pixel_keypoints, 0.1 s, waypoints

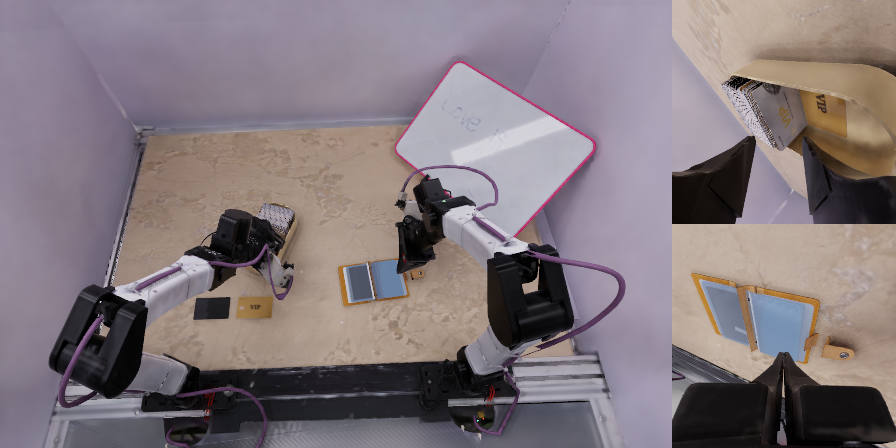R 156 103 947, -37 39 84, 92 4 38, 0. L -183 23 978, 38 -13 92, -50 80 32, 50. Camera 938, -2 -47 -88

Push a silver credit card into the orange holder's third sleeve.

R592539500560563500567563500 L399528508421535508435499507
